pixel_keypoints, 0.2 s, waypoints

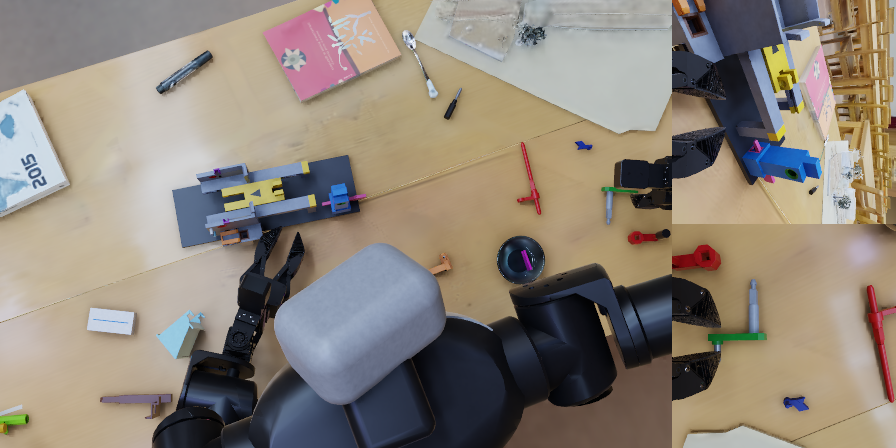R 572 -68 1386, -7 2 100, 7 -100 3, 24. L -91 20 1375, 31 -78 55, 94 33 -5, 28. Camera 1403, 0 -16 -99

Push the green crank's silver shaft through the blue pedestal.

R827441505794468505796429505 L430594500465523500440509500
